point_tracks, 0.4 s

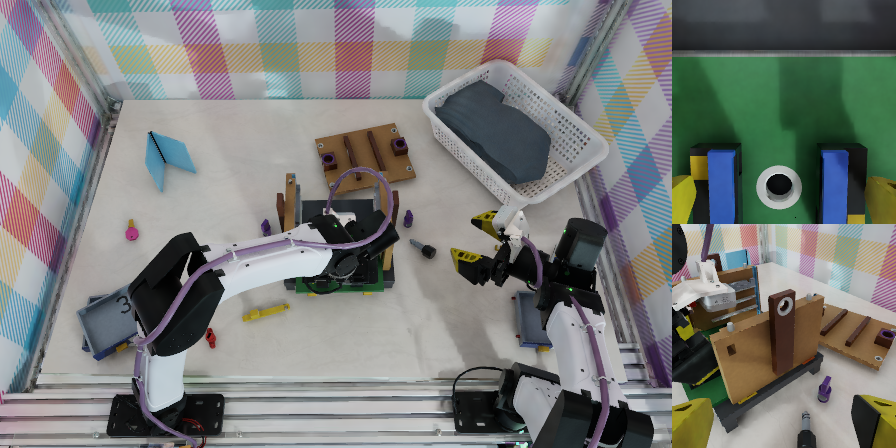R 228 24 880, -78 -39 48, 59 -71 38, 69. L 7 87 983, 1 17 99, 100 -2 0, 86. Camera 967, -1 -50 -87
0: (534.4, 267.8, 0.822)
1: (454.3, 256.5, 0.863)
2: (479.6, 219.8, 0.897)
10: (339.9, 263.2, 0.865)
11: (367.1, 268.3, 0.983)
12: (312.6, 269.2, 0.984)

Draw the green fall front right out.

0: (534.3, 267.7, 0.822)
1: (454.2, 256.6, 0.863)
2: (479.5, 219.7, 0.897)
10: (339.9, 263.2, 0.865)
11: (364.8, 268.3, 0.983)
12: (314.9, 269.1, 0.984)
